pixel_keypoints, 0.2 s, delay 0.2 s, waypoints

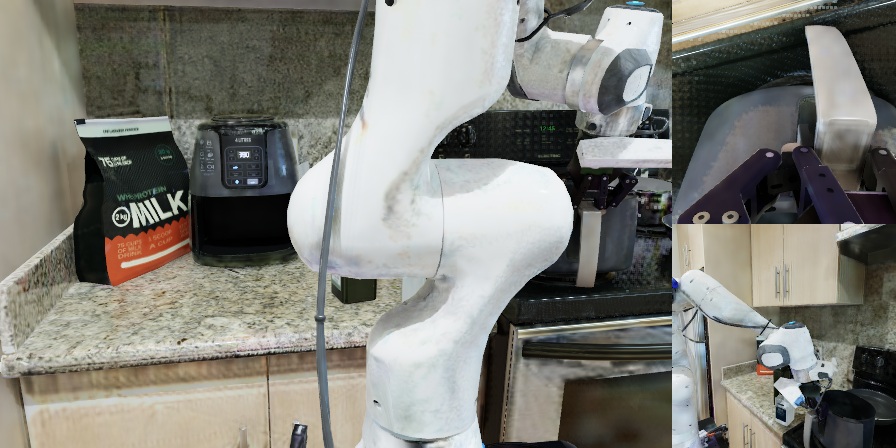R 429 -8 913, 4 85 52, -99 -3 11, 30. Camera 398, 0 -97 -25

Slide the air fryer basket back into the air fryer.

R768348467756447476744447472
